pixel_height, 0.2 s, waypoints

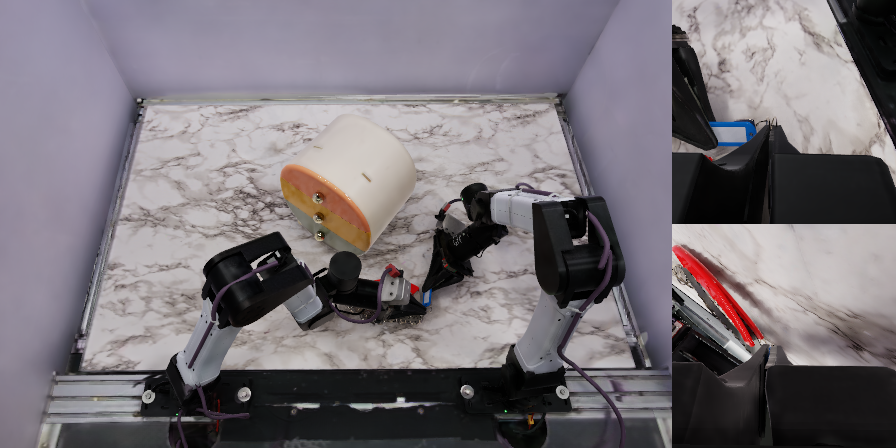R 193 938 384, -63 75 -20, 77 62 -13, 3. L 170 913 322, 98 10 -14, -15 6 -99, 4. Camera 965, 0 87 49, 100 0 0

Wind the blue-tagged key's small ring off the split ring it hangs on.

R432284027497501474497 L422310042502498512497
